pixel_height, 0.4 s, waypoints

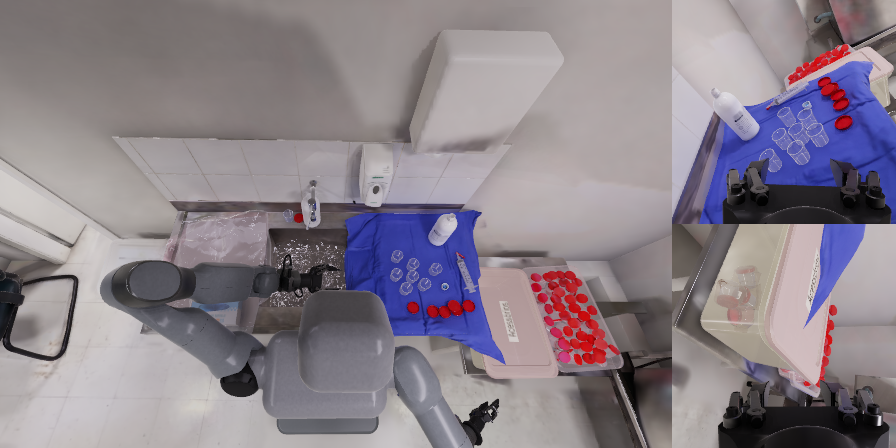R 657 1335 -93, 77 43 47, 38 -90 22, 56. L 32 1009 311, 86 48 18, -7 46 -88, 68. Camera 1637, 2 88 47, 100 -2 0

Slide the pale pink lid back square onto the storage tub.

R493404307498499502501 L339279628500500500501
